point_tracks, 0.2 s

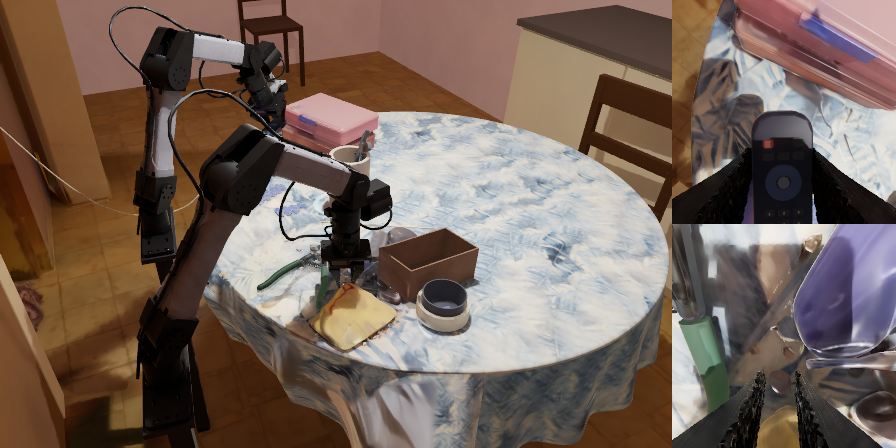R 19 124 1148, -1 83 56, 100 -2 5, 26. L -175 -290 1551, 26 57 78, 92 9 -37, 46. Camera 770, 0 -82 -57
0: (346.0, 236.1, 1.081)
1: (334.4, 282.4, 1.147)
2: (355.8, 281.8, 1.149)
10: (260.0, 91.8, 1.457)
11: (285.4, 123.8, 1.538)
12: (265.3, 123.3, 1.563)

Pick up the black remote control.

0: (344.5, 232.8, 1.087)
1: (333.0, 283.0, 1.141)
2: (354.5, 282.5, 1.143)
10: (259.9, 91.8, 1.457)
11: (284.6, 123.8, 1.539)
12: (266.0, 123.4, 1.562)
